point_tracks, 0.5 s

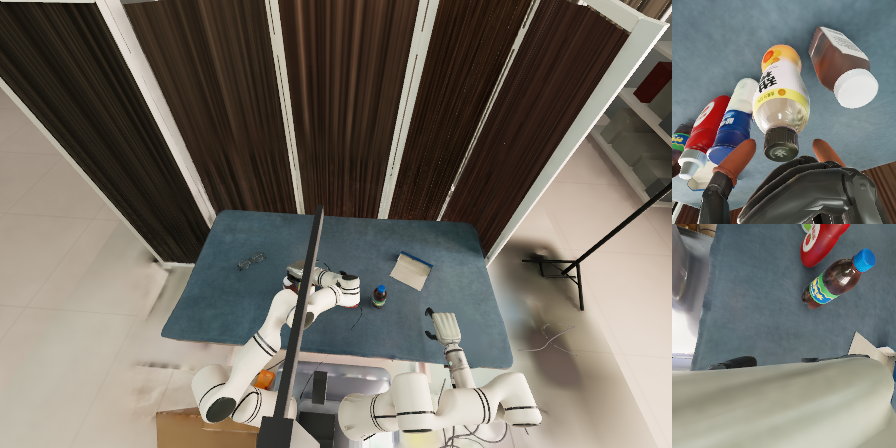R 342 373 1108, -47 20 86, 4 -97 25, 52, tips -4 96 122, -14 138 139, -22 88 97, -31 92 71, -55 89 70. L -124 222 1175, 22 37 90, -77 -50 39, 52, tips 25 86 126, 43 133 145, 43 80 90, 57 86 78, 70 89 63. Camera 1264, 0 -62 -78
0: (453.4, 326.6, 1.005)
1: (427.8, 333.9, 1.099)
2: (427.0, 313.5, 1.117)
3: (-0.004, 0.096, 0.122)
4: (-0.014, 0.138, 0.139)
5: (-0.022, 0.088, 0.097)
6: (-0.031, 0.092, 0.071)
7: (-0.055, 0.089, 0.070)
10: (294.5, 273.2, 1.066)
11: (298.3, 274.8, 1.189)
12: (311.6, 285.3, 1.160)
13: (0.025, 0.086, 0.126)
14: (0.043, 0.133, 0.145)
15: (0.043, 0.080, 0.090)
16: (0.057, 0.086, 0.078)
17: (0.070, 0.089, 0.063)

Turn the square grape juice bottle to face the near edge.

0: (453.4, 326.6, 1.005)
1: (427.8, 334.7, 1.098)
2: (427.0, 312.8, 1.118)
4: (-0.014, 0.137, 0.139)
10: (293.9, 271.7, 1.057)
11: (297.1, 272.8, 1.181)
12: (312.0, 284.5, 1.149)
